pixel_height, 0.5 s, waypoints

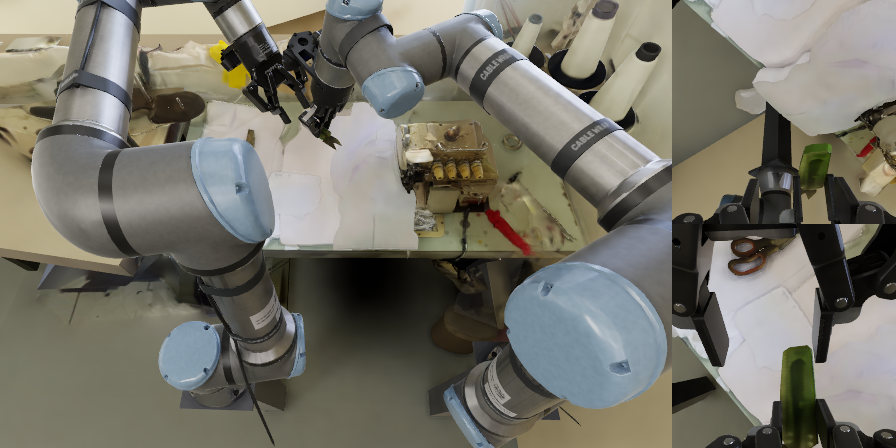R -43 613 568, -21 97 13, 66 4 75, 27. L -93 587 588, 48 77 -42, 66 0 75, 55. Camera 939, -2 88 48, 100 2 0

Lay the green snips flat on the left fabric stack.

R312130324501499500473 L296112351500500500499
